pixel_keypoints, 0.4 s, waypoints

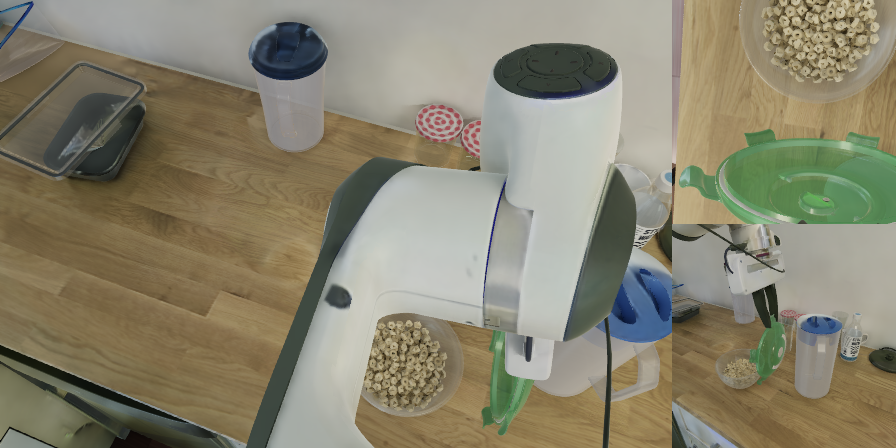R 209 108 575, 25 59 77, 26 -81 53, 33. Camera 806, 0 -54 -84

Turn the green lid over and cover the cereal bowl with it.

R694562495691662513692636482
